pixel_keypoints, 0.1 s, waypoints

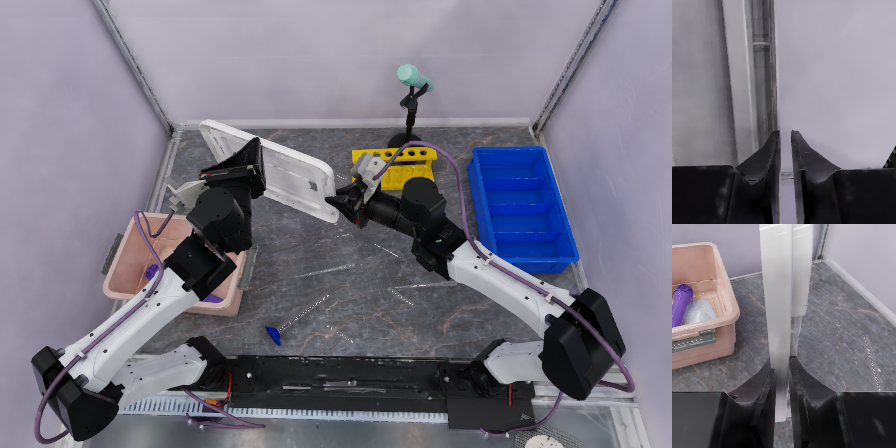R -10 -55 806, -88 -38 27, 46 -81 37, 10. L -151 -142 738, -13 -88 46, -7 -46 -89, 7. Camera 967, -4 -50 -87

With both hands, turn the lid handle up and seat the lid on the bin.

R550494496493466499498454495 L418471500414380501418391494
